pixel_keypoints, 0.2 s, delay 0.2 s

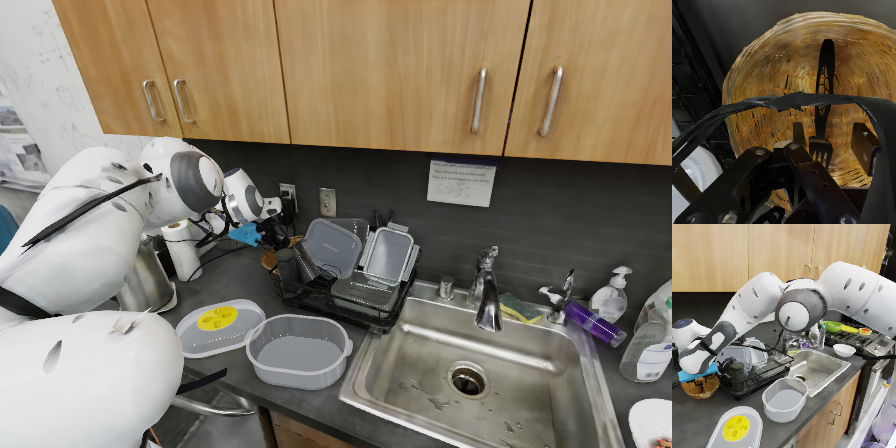R -193 100 1160, 35 73 58, -74 -16 65, 41. Camera 697, -6 -88 -47

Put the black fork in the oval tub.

R430503503452540505443537499
